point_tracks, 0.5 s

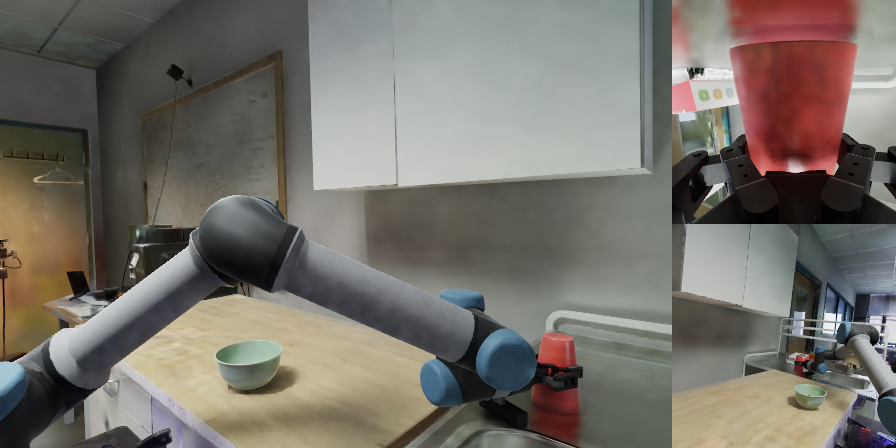R 441 278 756, 93 2 36, -36 -2 93, 63. Camera 386, -2 -100 -4
0: (513.1, 372.1, 0.712)
1: (579.6, 373.0, 0.718)
2: (541.6, 357.7, 0.794)

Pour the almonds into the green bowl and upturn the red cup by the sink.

0: (513.0, 372.5, 0.713)
1: (585.2, 375.4, 0.707)
2: (537.0, 356.0, 0.805)
